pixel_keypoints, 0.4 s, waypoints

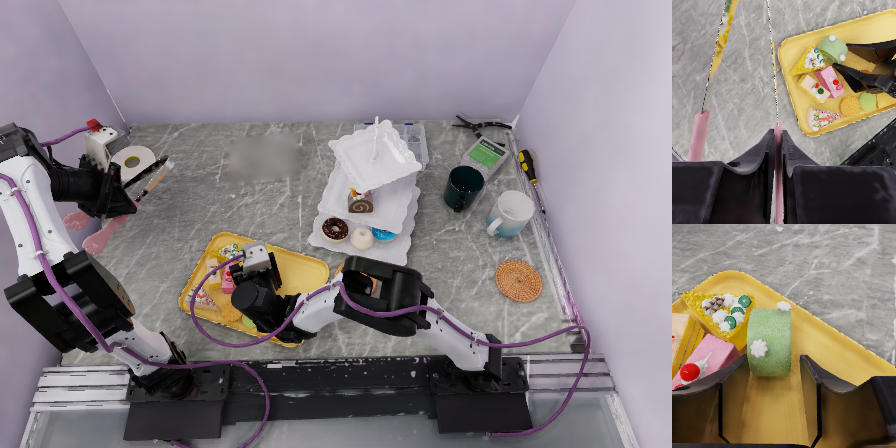R -193 95 1004, -34 -67 66, 94 -30 19, 45. L -392 -35 819, 49 -3 87, 80 41 -44, 5. Camera 941, 2 -53 -85

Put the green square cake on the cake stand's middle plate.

R428619501401565497431551500 L231471500299475502292470498
